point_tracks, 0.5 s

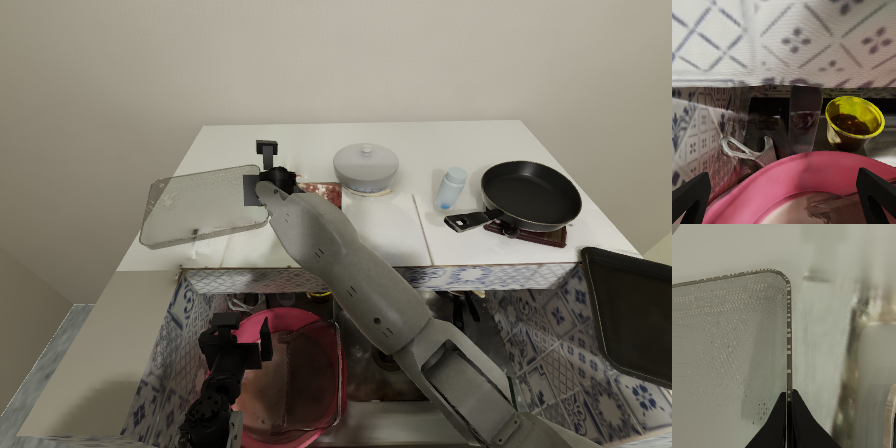R -174 -81 718, -35 -11 93, 94 -5 35, 3. L -197 215 648, -2 -43 90, 100 -1 2, 89. Base. Camera 1032, 0 -69 -72
0: (270.9, 190.3, 0.606)
1: (258.4, 190.3, 0.714)
2: (268.3, 190.3, 0.722)
10: (228.2, 372.2, 0.540)
11: (270.2, 323.1, 0.650)
12: (219.4, 324.1, 0.647)
base: (0.000, 0.000, 0.000)

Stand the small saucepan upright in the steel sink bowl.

0: (270.5, 190.2, 0.611)
1: (251.5, 190.3, 0.713)
2: (274.2, 190.2, 0.732)
10: (228.2, 372.2, 0.540)
11: (270.2, 323.1, 0.650)
12: (219.4, 324.2, 0.648)
